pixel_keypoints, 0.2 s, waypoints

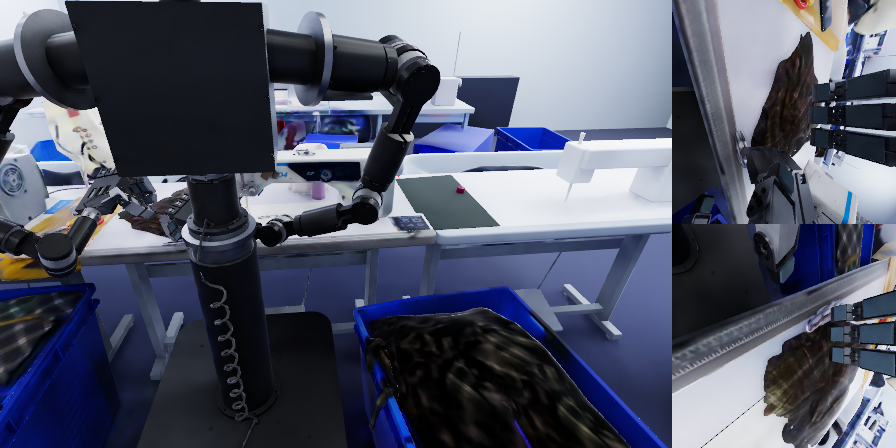R -446 71 1124, -6 75 66, 50 59 -63, 85, tips -110 -52 139, -139 -147 134, -114 -168 136, -88 -186 128. L -560 -52 1107, 40 56 72, -52 -51 68, 48, tips -110 61 134, -113 118 134, -87 136 133, -66 157 126. Camera 621, 0 -87 -49

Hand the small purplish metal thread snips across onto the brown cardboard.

R348491501352521498361550503i500500500m500500500r500500500 L285437500315468497319482503t500500500i500500500m500500500r500500500
